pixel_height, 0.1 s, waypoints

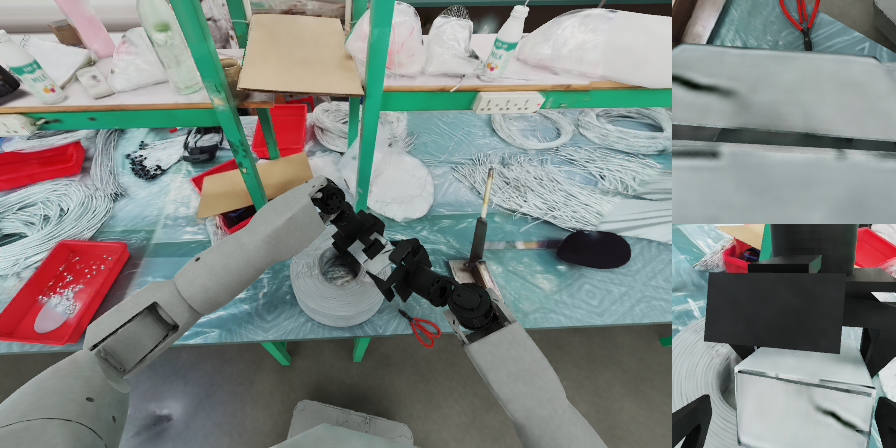R 109 553 296, -61 42 67, 65 -23 73, 89. L 85 610 359, 50 86 -11, -74 36 -57, 83. Base. Head 12 54. Camera 885, 0 81 58, 100 0 0

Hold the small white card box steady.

R380264330500500500500 L369249277500499500498 B500500500
